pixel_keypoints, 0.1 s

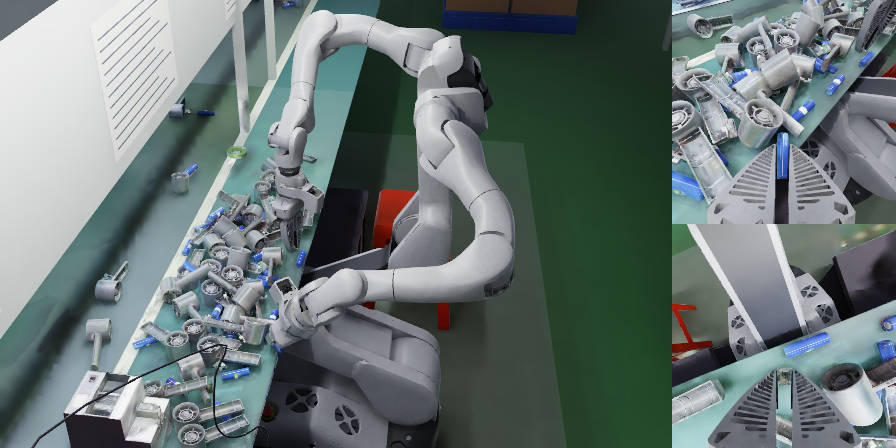R -121 60 2067, 0 83 57, -50 49 -72, 20. L -142 272 1748, -33 36 87, 83 -32 45, 16. Base. Camera 1234, 0 -83 -56

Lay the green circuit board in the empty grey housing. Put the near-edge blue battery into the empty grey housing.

R456475499461525497454533500 L455648496445664495435671497
